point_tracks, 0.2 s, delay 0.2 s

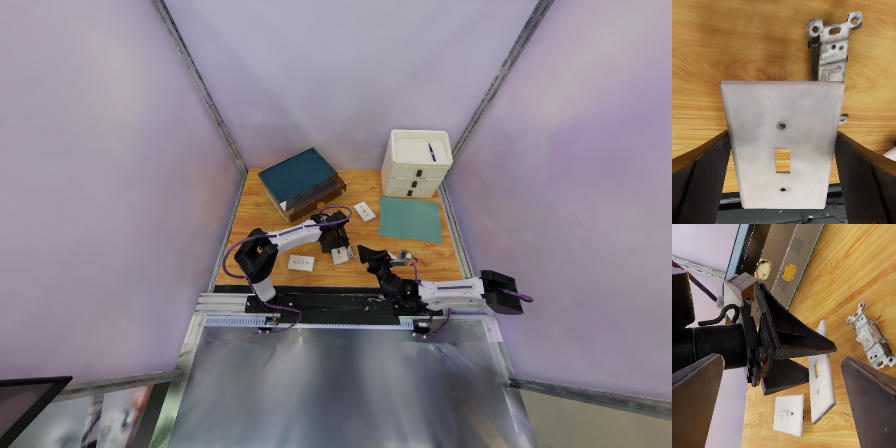R 116 108 849, -24 -80 55, 44 41 80, 85. L 9 108 964, 20 25 95, 94 -32 -11, 69. Camera 954, 0 -50 -86
0: (375.7, 279.8, 0.783)
1: (360.6, 247.0, 0.807)
2: (369.4, 255.2, 0.891)
10: (332.2, 243.7, 0.851)
11: (347.3, 245.0, 0.959)
12: (328.6, 251.1, 0.969)

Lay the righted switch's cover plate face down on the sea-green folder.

0: (373.8, 278.8, 0.764)
1: (366.2, 242.5, 0.780)
2: (365.1, 253.7, 0.870)
10: (315.8, 246.2, 0.822)
11: (341.9, 244.6, 0.895)
12: (328.6, 251.0, 0.934)
